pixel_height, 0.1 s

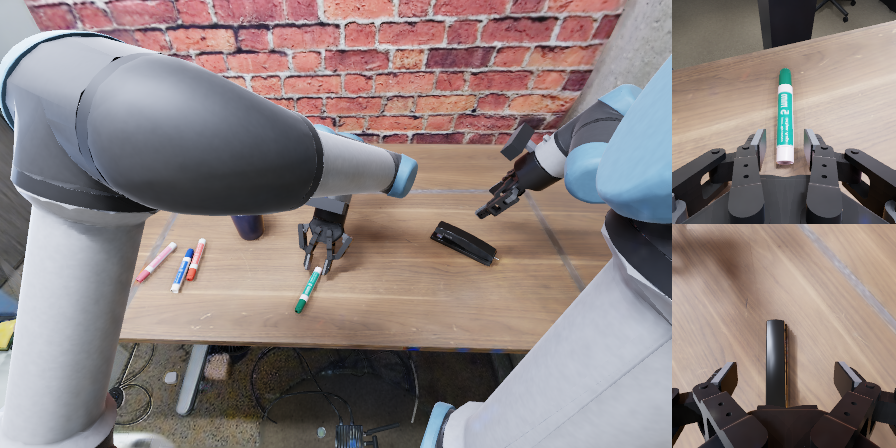R 333 484 513, -35 90 26, 60 0 80, 85. L -48 604 432, -25 70 -66, -93 0 36, 35. Camera 639, -1 73 68, 100 1 0

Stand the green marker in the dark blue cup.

R487202155500500500501 L317268027500500500501
